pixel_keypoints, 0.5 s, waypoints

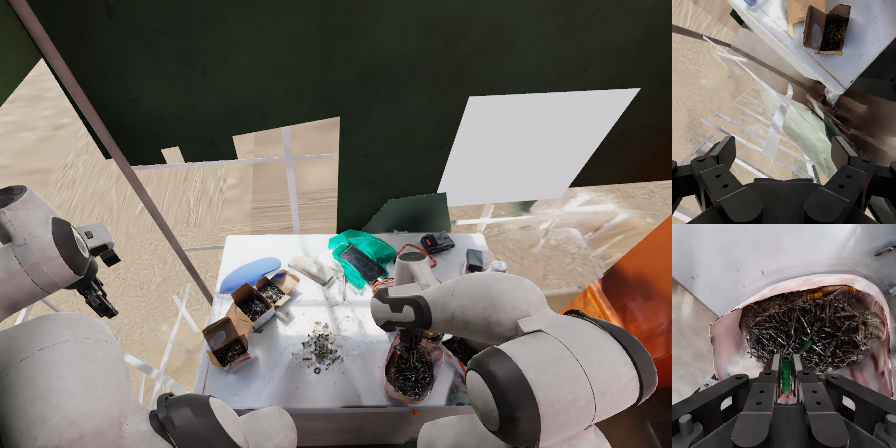R 210 375 1015, 7 90 42, 69 -35 63, 9. L -515 168 795, -2 64 77, 66 59 -47, 85. Camera 1120, 2 -63 -77

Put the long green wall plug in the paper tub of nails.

R573655511571707513575700508 L242570500
